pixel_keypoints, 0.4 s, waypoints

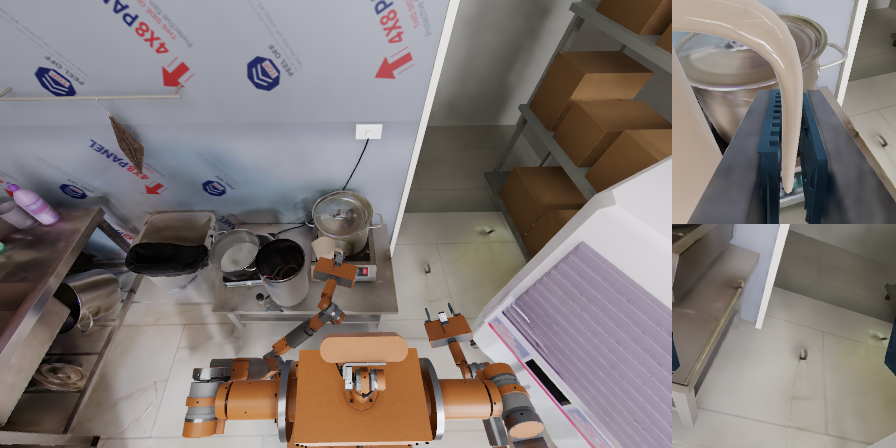R 438 366 1234, -1 -48 88, 95 -28 -14, 88. L 25 133 1214, 23 -47 85, 96 23 -13, 7. Camera 1488, -1 -62 -78

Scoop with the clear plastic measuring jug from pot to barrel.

R610661501588632501613623501 L498573496507547496504546495
